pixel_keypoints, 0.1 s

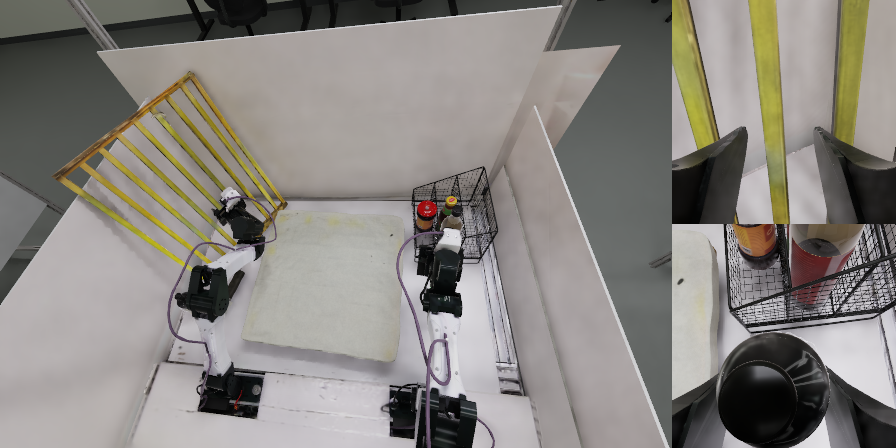R 307 108 912, 24 -46 85, 97 10 -22, 65. L -417 -70 1080, -81 -55 20, 59 -72 37, 53. Camera 1064, -14 -52 -84

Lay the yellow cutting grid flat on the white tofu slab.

R602590500593551495608554505 L407496503388461499376479504
